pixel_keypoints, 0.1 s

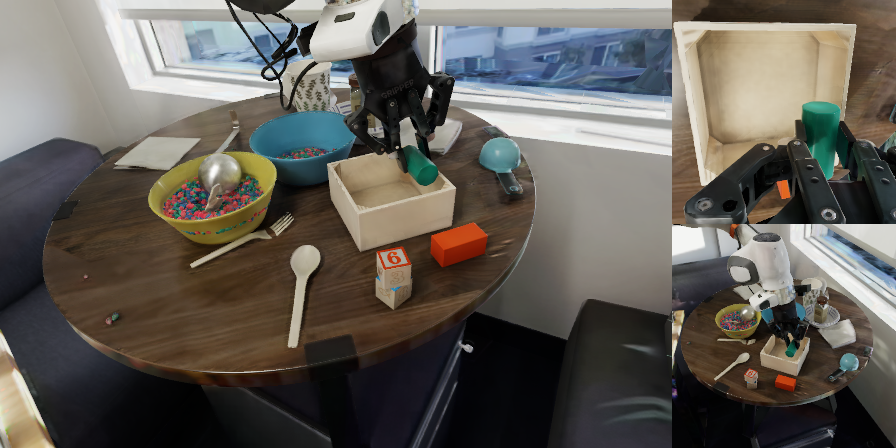R 99 -86 543, 33 71 62, 90 -43 2, 28. Camera 362, -10 -79 -61

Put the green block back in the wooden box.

R544308524563434523576424522
